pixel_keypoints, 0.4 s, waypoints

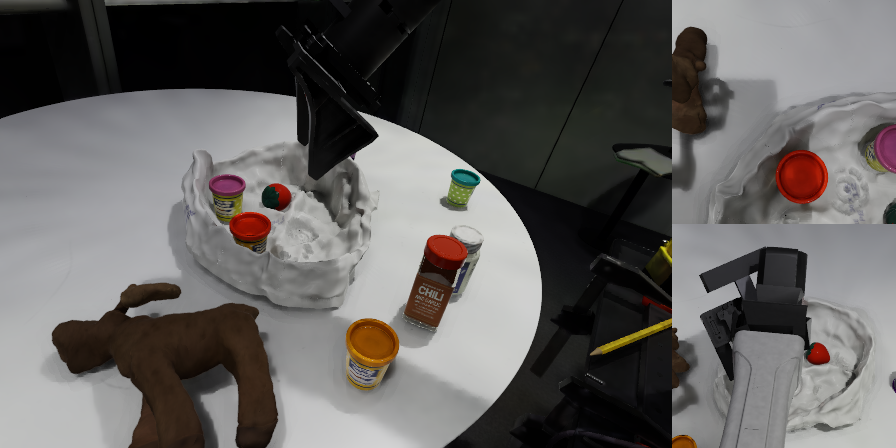R -24 -78 419, -70 64 32, -21 -61 77, 74. Camera 348, 13 -81 -57

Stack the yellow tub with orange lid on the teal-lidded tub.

R545272582490430571466379550
